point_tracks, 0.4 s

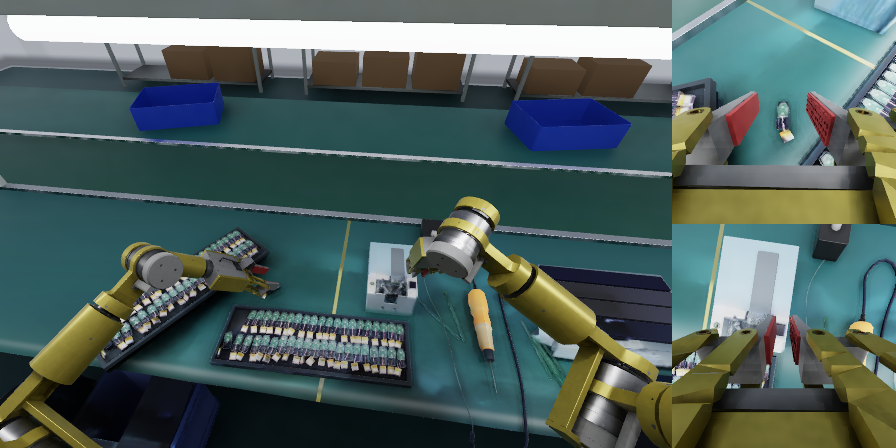R 206 118 795, 0 38 93, 100 -2 1, 15. L -187 150 888, 52 24 82, 58 61 -55, 53. Base. Camera 781, -1 -73 -68
0: (432.7, 258.0, 0.684)
1: (412.0, 271.7, 0.795)
2: (426.2, 271.4, 0.795)
10: (234.8, 273.1, 0.790)
11: (274.8, 287.5, 0.868)
12: (262.7, 269.2, 0.908)
base: (0.000, 0.000, 0.000)

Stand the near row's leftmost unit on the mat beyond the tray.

0: (432.7, 258.0, 0.684)
1: (411.7, 271.7, 0.795)
2: (426.5, 271.4, 0.795)
10: (233.5, 271.8, 0.786)
11: (273.9, 286.8, 0.864)
12: (261.3, 267.7, 0.905)
base: (0.000, 0.000, 0.001)
